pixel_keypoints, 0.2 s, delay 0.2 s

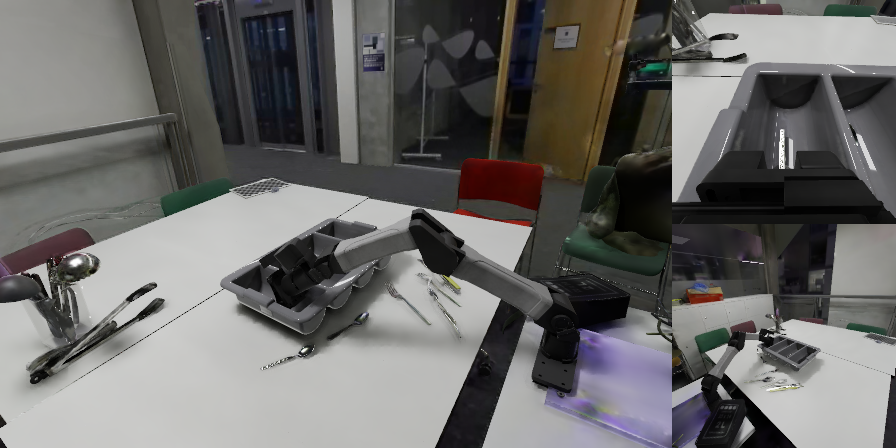R -148 230 998, -62 39 68, 57 -37 73, 7. Camera 646, -5 -91 -41

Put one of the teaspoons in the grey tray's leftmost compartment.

R472610507445630510450624504
